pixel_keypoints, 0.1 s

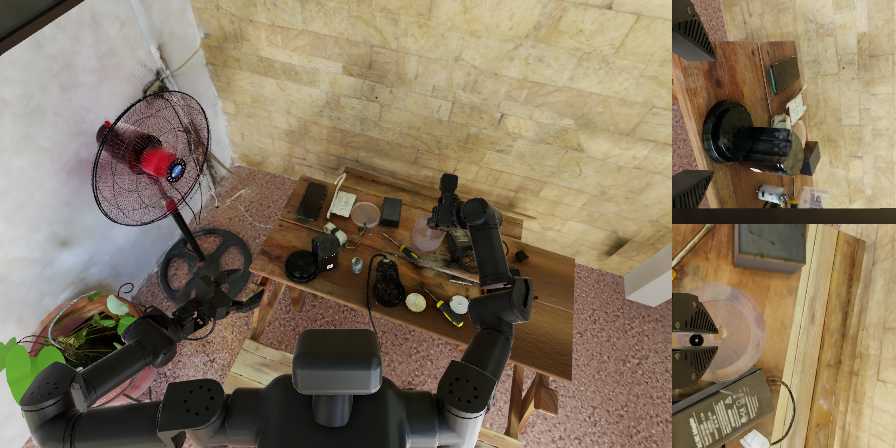R 348 5 1344, 6 17 98, 98 16 -9, 11. L -257 176 1207, 57 -34 74, 77 54 -35, 99. Camera 1244, 1 -55 -83

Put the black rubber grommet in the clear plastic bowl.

R605487504595496503601497504 L389612500431600501407568499
